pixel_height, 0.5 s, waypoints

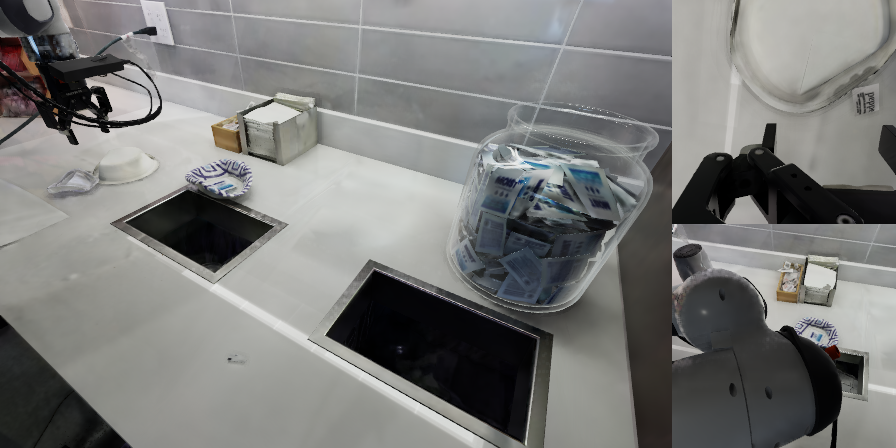R -581 321 753, 1 100 0, -38 0 -93, 76. Camera 395, 1 60 80, 100 -2 0

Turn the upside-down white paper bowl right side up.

R101141057500519500499
